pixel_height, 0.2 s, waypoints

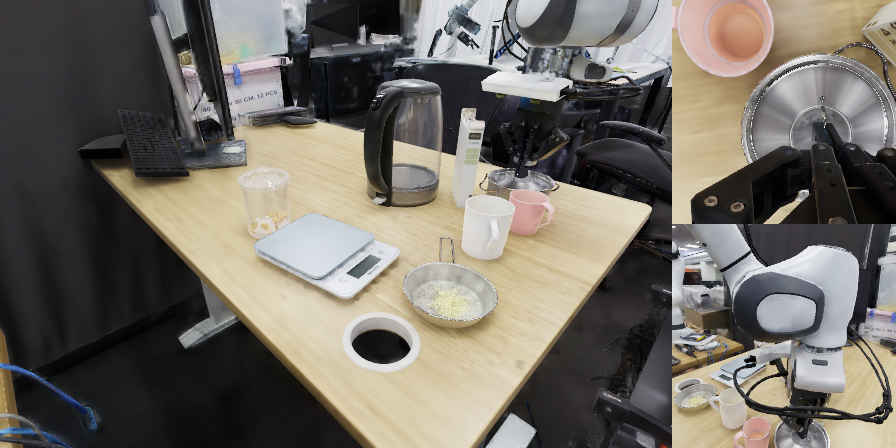R 356 270 678, -7 100 -4, -53 0 85, 4. Camera 344, -1 49 87, 100 3 0

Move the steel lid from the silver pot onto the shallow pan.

R523168081500500500496
